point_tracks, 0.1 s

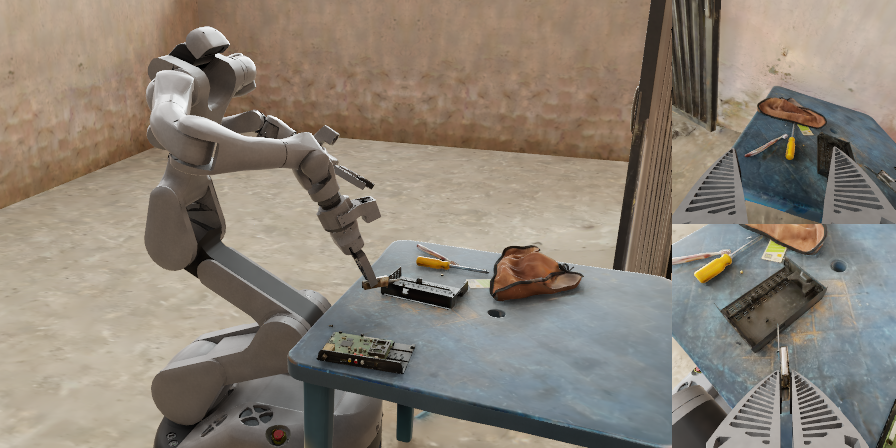R 88 139 1803, 41 79 45, 33 33 -89, 12. L 89 -113 2120, 84 50 -18, -24 5 -97, 119. Camera 824, 0 -94 -34
0: (351.8, 242.1, 1.749)
1: (368.6, 277.0, 1.817)
2: (373.3, 282.1, 1.789)
10: (332.0, 165.6, 2.142)
11: (361.5, 185.5, 2.053)
12: (370.8, 185.5, 2.188)

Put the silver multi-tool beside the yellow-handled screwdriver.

0: (359.3, 237.2, 1.772)
1: (374.8, 271.9, 1.840)
2: (378.7, 274.8, 1.823)
10: (344.3, 163.7, 2.142)
11: (370.0, 187.5, 2.055)
12: (382.2, 185.9, 2.174)
